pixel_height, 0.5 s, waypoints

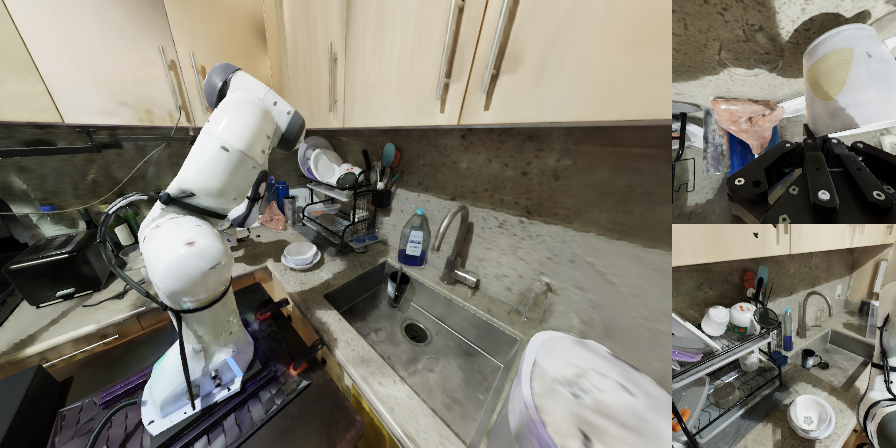R -499 419 879, -15 55 82, -99 -14 -8, 8. Camera 561, 0 42 91, 100 -1 0

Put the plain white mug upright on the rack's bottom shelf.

R273218188502573497492
